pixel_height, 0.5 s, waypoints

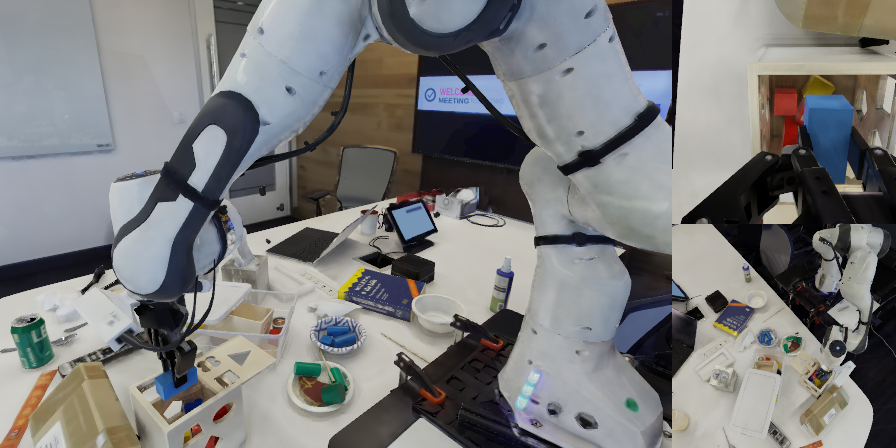R -262 454 498, 2 100 0, -76 1 65, 30. Camera 635, 1 33 94, 100 -3 0

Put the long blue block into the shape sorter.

R178402120501500502470
